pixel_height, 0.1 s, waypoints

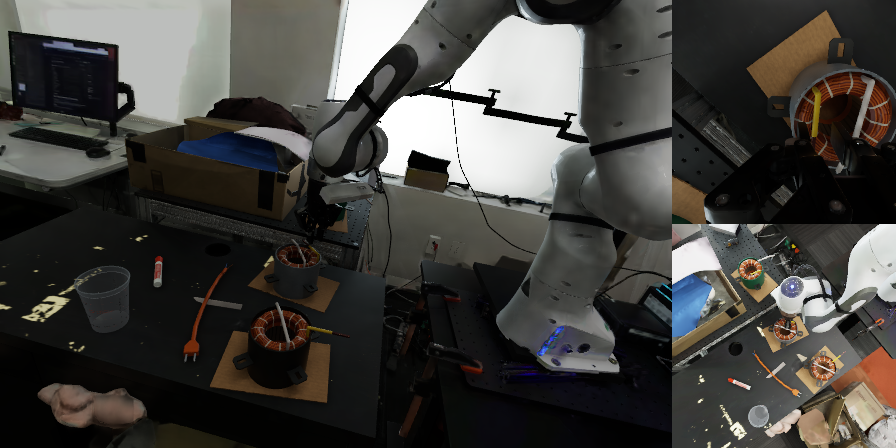R 13 418 754, 0 100 1, -79 1 -61, 27. Camera 572, 7 44 90, 99 -16 0

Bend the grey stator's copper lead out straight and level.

R313244134500502500499
